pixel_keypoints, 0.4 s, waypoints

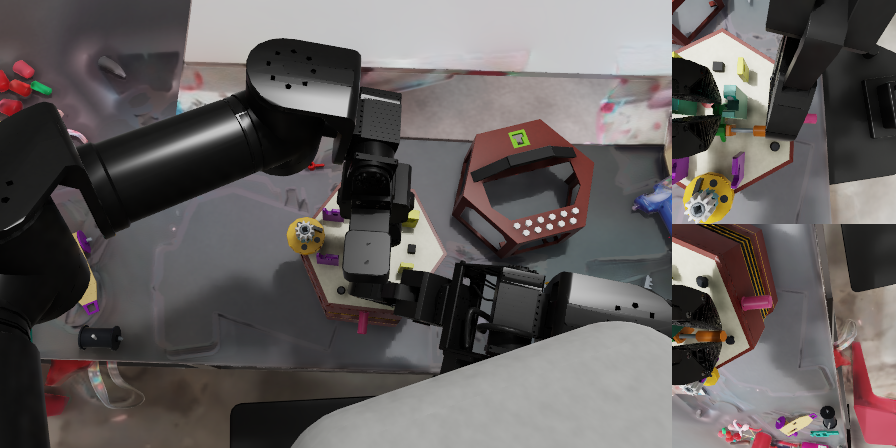R 30 89 776, -59 0 80, -77 -29 -57, 11. L 54 26 781, 6 46 89, -99 -7 10, 10. Camera 914, 0 -31 -95

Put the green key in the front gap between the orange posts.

R584611499528600495516595503 L539463500522526502555529500
